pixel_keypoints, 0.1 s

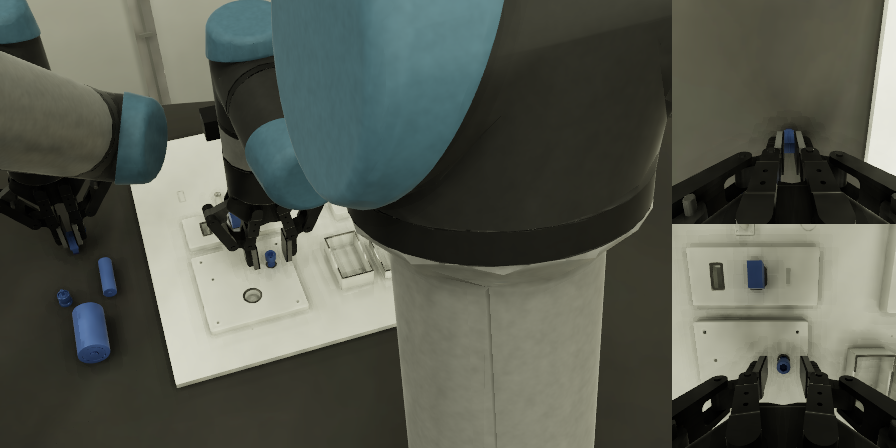R -74 29 895, 1 68 73, 95 -24 21, 30. L -314 8 931, 1 68 73, 94 -25 22, 9. Camera 716, 0 -68 -73

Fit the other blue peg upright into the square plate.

R435394474418523476465506477 L207397500244506499227512501
